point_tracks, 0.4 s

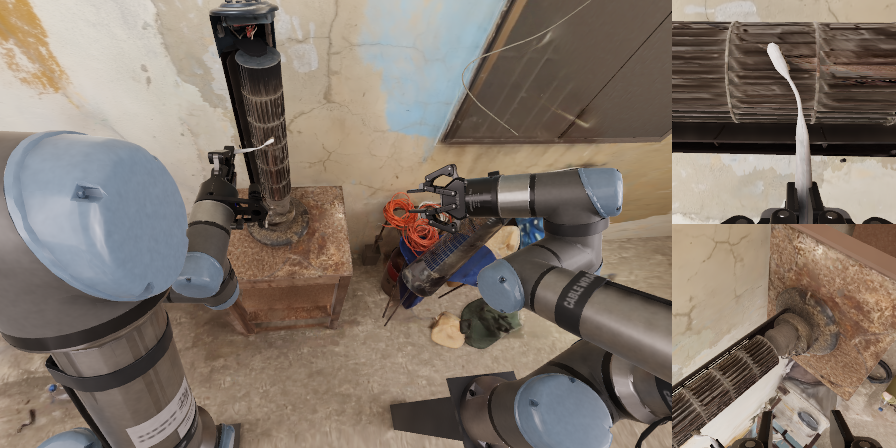R 169 -50 645, -77 0 64, 12 98 15, 40. L -236 -159 662, -3 -81 58, -7 58 81, 9. Camera 1303, 7 -54 -84
0: (472.9, 198.1, 0.569)
1: (412.9, 187.2, 0.641)
2: (415.1, 214.7, 0.650)
10: (219.3, 193.2, 0.592)
11: (231.2, 157.5, 0.674)
12: (228.3, 147.3, 0.650)

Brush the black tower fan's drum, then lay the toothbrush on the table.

0: (473.0, 198.1, 0.569)
1: (412.9, 187.2, 0.641)
2: (415.2, 214.5, 0.650)
10: (229.3, 221.0, 0.669)
11: (238.6, 184.8, 0.747)
12: (236.9, 179.1, 0.731)
